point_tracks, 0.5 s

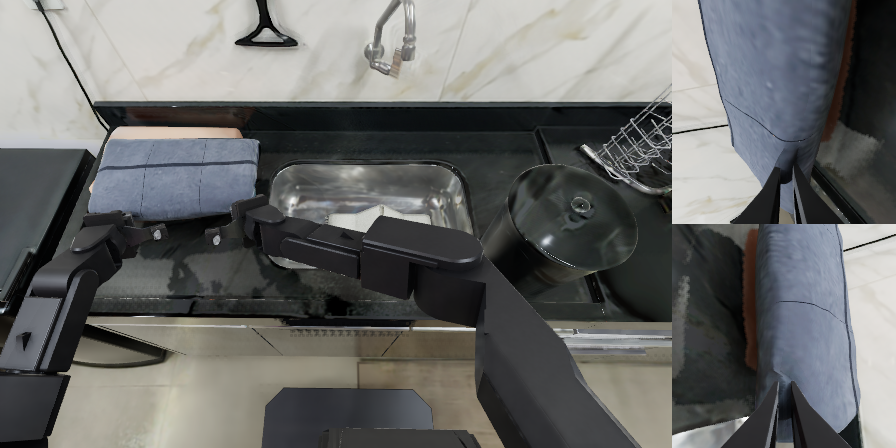R -224 -31 761, -66 -30 69, -3 -90 -43, 9. L -452 -15 736, -18 -47 86, 3 87 48, 9. Camera 931, -1 -47 -88
0: (263.3, 226.7, 0.678)
1: (236.8, 216.2, 0.767)
2: (234.8, 204.2, 0.755)
10: (103.9, 246.3, 0.633)
11: (129.0, 222.8, 0.743)
12: (124.6, 210.9, 0.729)

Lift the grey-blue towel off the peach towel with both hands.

0: (263.9, 222.3, 0.660)
1: (236.9, 210.3, 0.748)
2: (235.4, 201.8, 0.739)
10: (102.3, 242.5, 0.619)
11: (127.8, 217.1, 0.728)
12: (124.7, 208.7, 0.718)
